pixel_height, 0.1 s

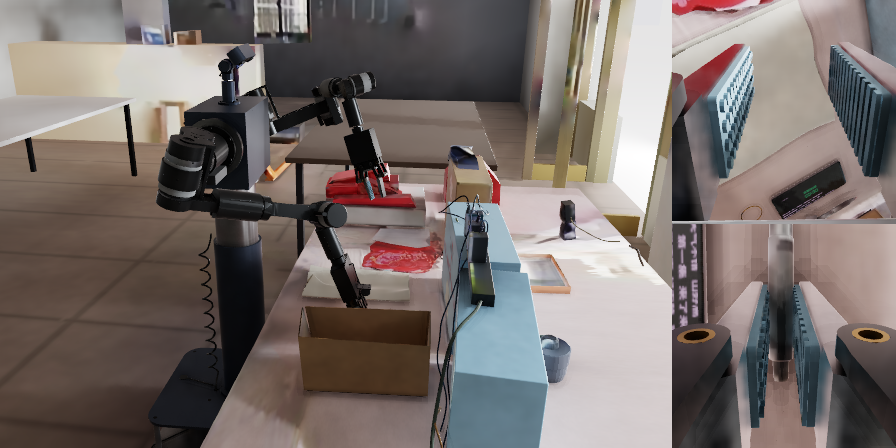R 84 823 1440, 37 93 -3, -10 1 -100, 9. L 131 583 1880, 29 94 -18, 85 -34 -40, 33. Camera 852, 0 34 94, 100 0 0

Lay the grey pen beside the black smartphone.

R368329027500501500496 L377194267500501500501
